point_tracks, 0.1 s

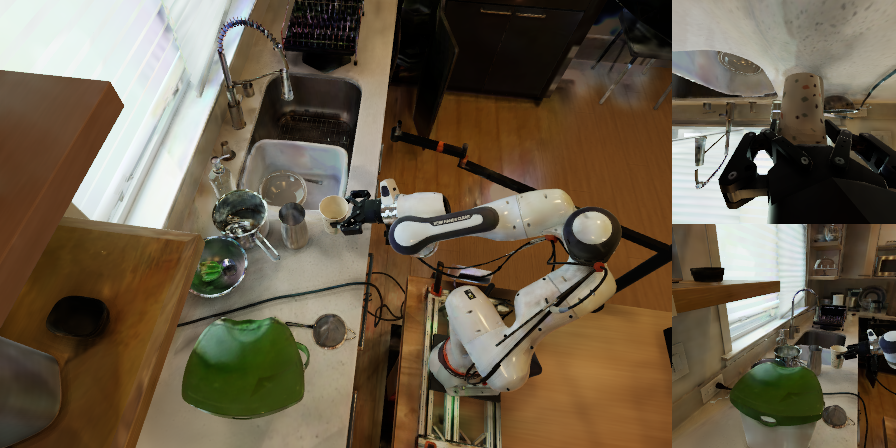R -4 -32 1252, -88 4 48, -23 84 -49, 79. Camera 1197, 0 -50 -86
0: (370.7, 211.3, 1.194)
1: (338.4, 200.4, 1.276)
2: (330.9, 227.2, 1.228)

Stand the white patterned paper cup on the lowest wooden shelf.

0: (371.0, 207.2, 1.177)
1: (337.8, 196.8, 1.258)
2: (330.7, 224.1, 1.210)
